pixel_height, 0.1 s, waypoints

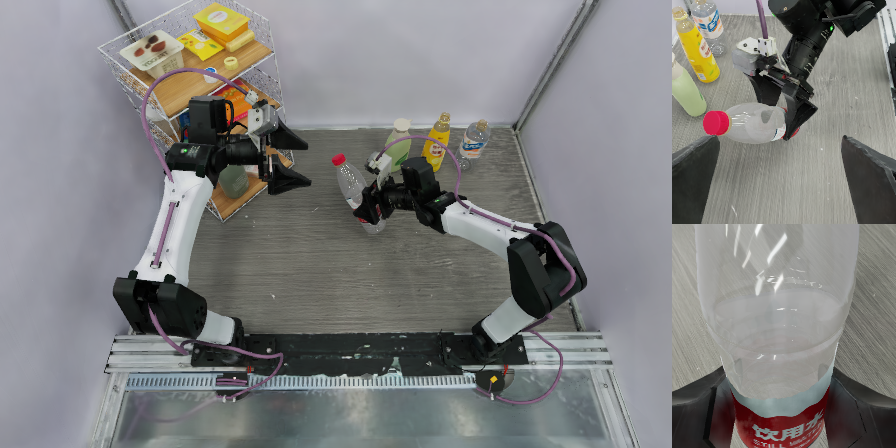R 59 807 519, -79 46 41, 52 15 84, 52. L -73 583 482, 98 15 12, 11 4 -99, 86. Camera 959, -1 87 50, 100 1 0

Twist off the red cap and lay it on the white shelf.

R357200207526486534459 L324162378496516499501
